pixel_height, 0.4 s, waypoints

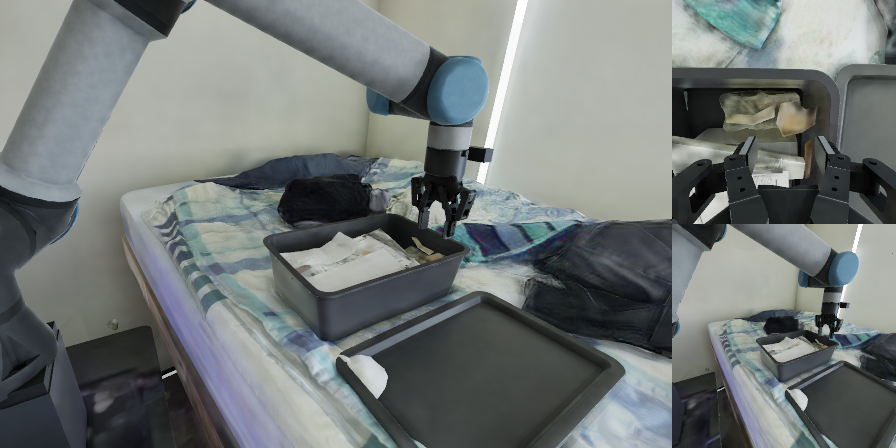R 214 240 601, 2 100 -3, 56 -4 -83, 52. Camera 422, 2 38 93, 100 -6 0

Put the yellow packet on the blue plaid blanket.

R429253120501501501499
